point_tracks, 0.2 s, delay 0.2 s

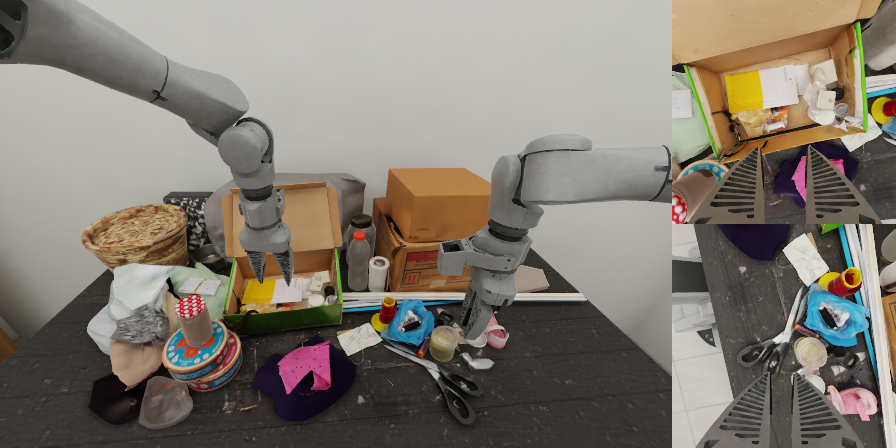R 282 221 578, -1 86 50, 18 -49 85, 28. L -147 131 654, 0 79 61, 99 7 -8, 57. Base. Camera 649, 1 -87 -50
0: (484.4, 285.3, 0.518)
1: (471.2, 337.0, 0.558)
2: (465.8, 318.5, 0.598)
10: (267.7, 240.6, 0.581)
11: (290.8, 279.6, 0.651)
12: (259.6, 276.9, 0.657)
base: (0.000, 0.000, 0.000)

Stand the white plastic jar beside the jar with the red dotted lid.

0: (484.4, 285.1, 0.518)
1: (471.2, 337.1, 0.557)
2: (465.8, 318.4, 0.599)
10: (309.6, 254.2, 0.619)
11: (326.8, 284.1, 0.702)
12: (297.0, 284.4, 0.700)
